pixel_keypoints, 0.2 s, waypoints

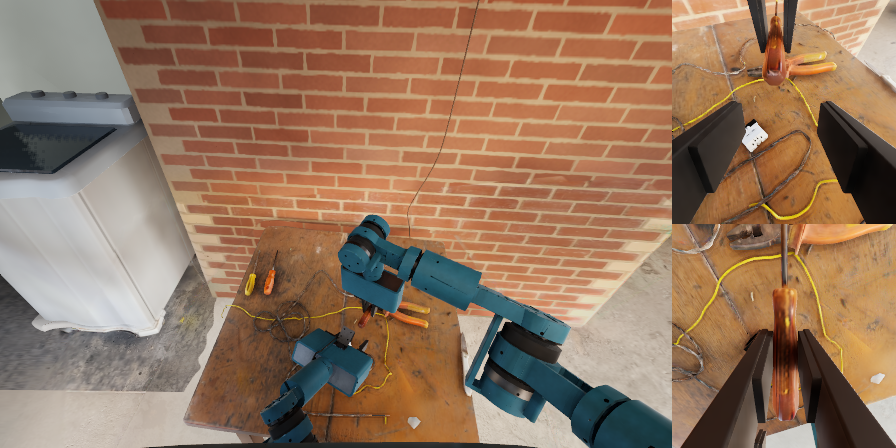R 87 217 819, 4 70 71, 85 35 -40, 15. L 42 276 757, 44 -2 90, 85 34 -41, 48. Base. Camera 847, 0 -76 -65

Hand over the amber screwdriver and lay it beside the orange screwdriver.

R535586500530624496537629504 L504671549537656542513637541 B500500500
